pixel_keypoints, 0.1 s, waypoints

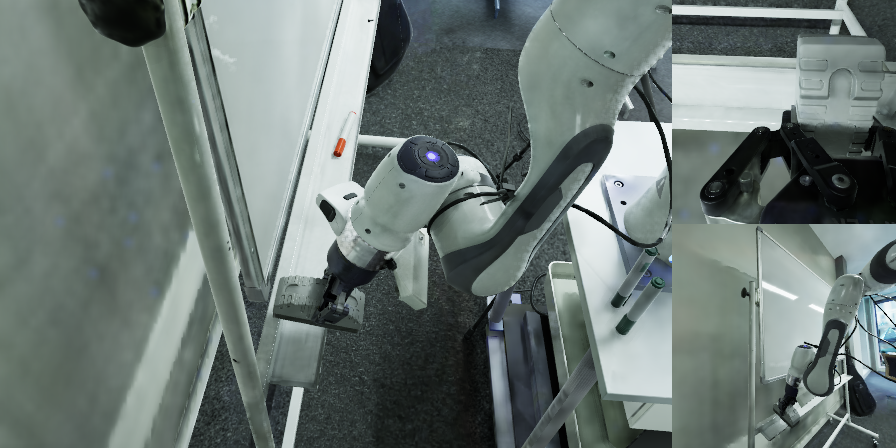R -22 121 899, -37 57 74, -11 76 -64, 53. Camera 846, 0 -65 -76

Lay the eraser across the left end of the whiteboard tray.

R506571514478615498475643526
